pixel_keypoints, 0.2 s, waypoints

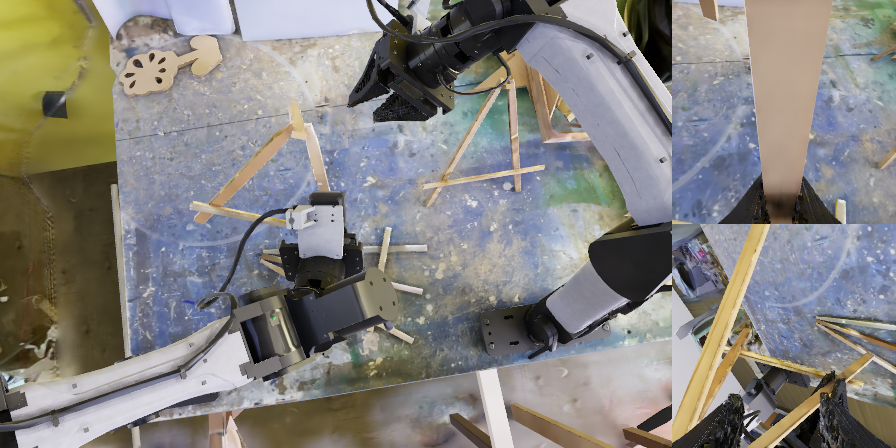R 39 -143 593, -64 32 70, 76 38 52, 38. L -5 -8 674, 13 -69 71, 99 2 -15, 13. Camera 820, 0 -20 -98

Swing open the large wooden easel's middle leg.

R660257453552317464588325482 L545513568547424562534431562
